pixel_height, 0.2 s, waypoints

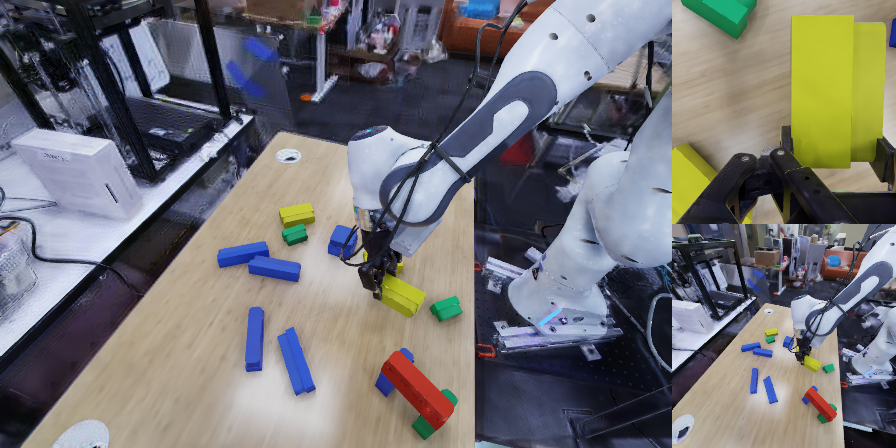R 142 608 398, 21 93 -31, -61 -12 -78, 55. Camera 693, 4 72 69, 100 -5 0

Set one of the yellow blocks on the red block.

R385297126466470503460
